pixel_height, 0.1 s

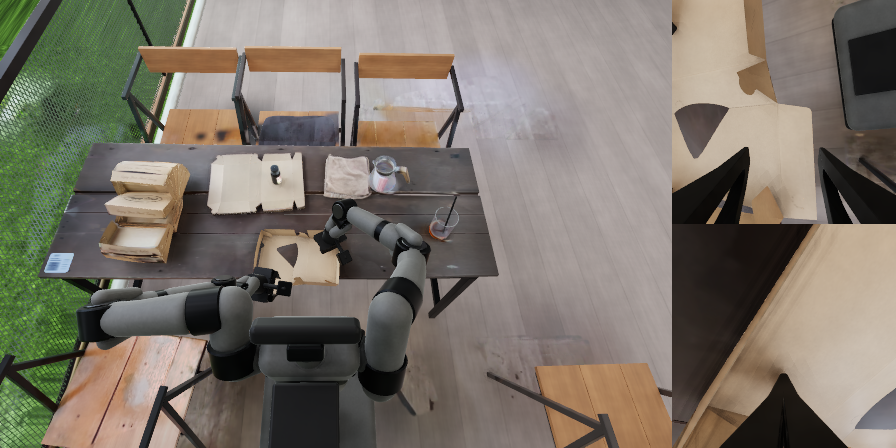R -10 1195 541, -16 99 -5, -83 -16 -53, 0. L -173 1131 378, 41 88 23, -15 32 -94, 49. Camera 1210, 2 88 47, 100 -2 0

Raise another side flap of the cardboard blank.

R327251009499500498500 L277288065499493497501
